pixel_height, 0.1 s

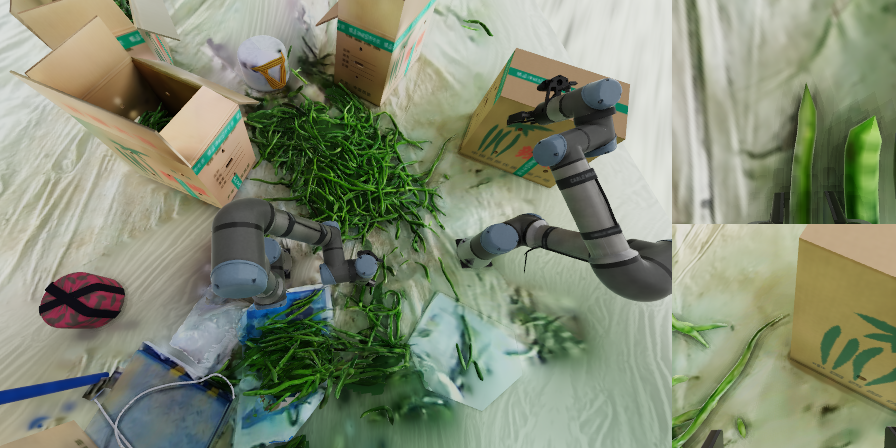R 702 778 724, -2 87 49, 100 -1 5, 88. L 126 1194 204, 1 100 0, 93 -1 -36, 25. Camera 1208, 2 93 37, 100 -3 0

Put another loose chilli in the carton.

L357282002500500500499
